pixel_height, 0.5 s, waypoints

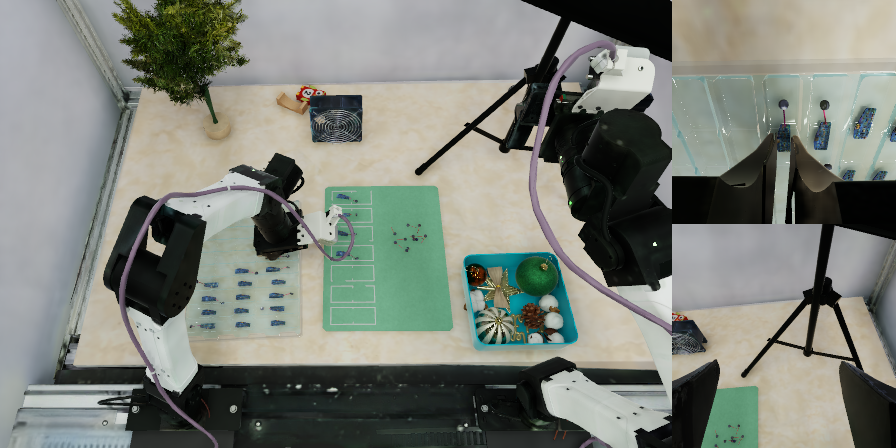R 282 535 469, 7 11 99, 100 4 -8, 86. L -146 938 457, 20 98 -1, 4 -2 -100, 12. Camera 959, -2 87 49, 100 2 0

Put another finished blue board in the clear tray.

R555110425500500500500 L303244061500500500501
